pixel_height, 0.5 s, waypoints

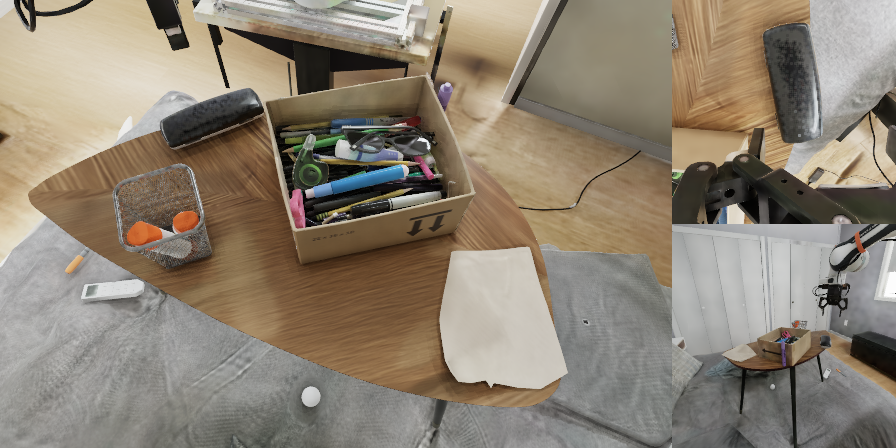R -204 381 469, 3 100 -6, -32 7 95, 88. Camera 552, 0 90 44, 100 0 0

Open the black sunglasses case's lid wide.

R172047167499485500501
